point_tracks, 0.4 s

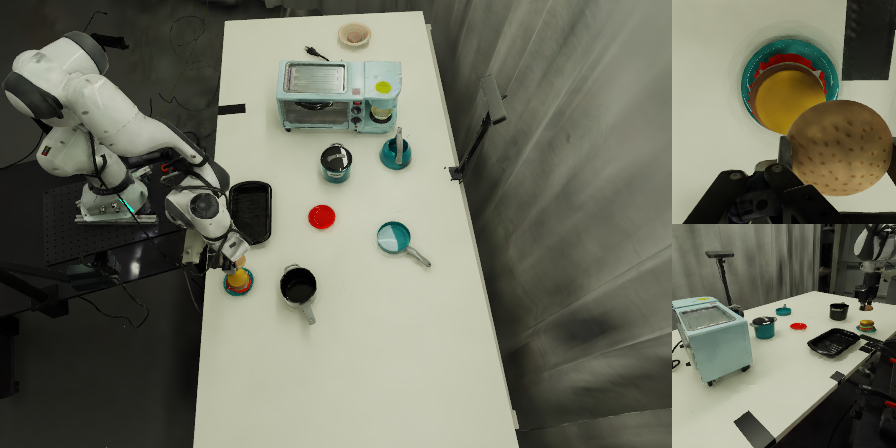R -312 110 1372, 1 45 89, -3 -89 45, 61. Camera 1403, -1 -45 -89
0: (226.1, 243.6, 1.265)
1: (233.9, 272.1, 1.354)
2: (235.9, 247.7, 1.391)

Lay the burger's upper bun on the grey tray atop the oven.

0: (232.2, 239.7, 1.267)
1: (240.2, 262.2, 1.364)
2: (241.1, 250.0, 1.383)
